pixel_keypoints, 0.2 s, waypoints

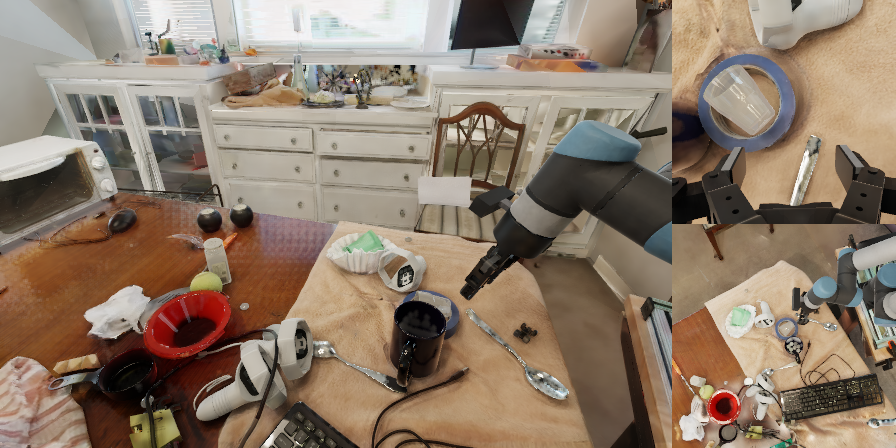R 257 108 586, -25 73 64, 76 -26 60, 66. Camera 502, -1 -85 -52

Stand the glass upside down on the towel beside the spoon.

R680513504625597500650570507
